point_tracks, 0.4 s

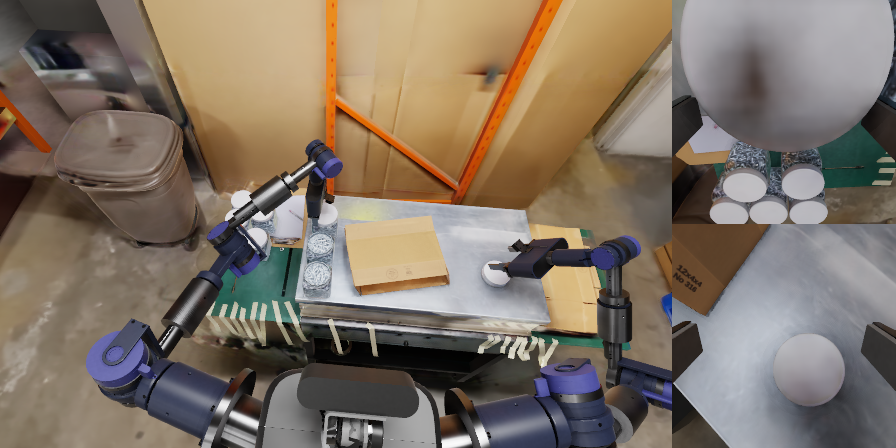R 524 106 1169, -37 8 93, 78 -52 36, 90. L -64 -43 1303, -2 54 84, -14 83 -53, 90. Camera 1360, 2 -53 -85
0: (535.8, 257.8, 1.058)
1: (491.8, 267.7, 1.149)
2: (513.3, 248.3, 1.188)
10: (317.0, 190.7, 1.201)
11: (315.1, 224.8, 1.273)
12: (320.2, 199.1, 1.332)

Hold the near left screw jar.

0: (531.7, 255.7, 1.049)
1: (487.8, 264.9, 1.143)
2: (510.9, 246.5, 1.180)
10: (310.6, 187.8, 1.191)
11: (312.2, 222.6, 1.263)
12: (317.1, 196.8, 1.321)
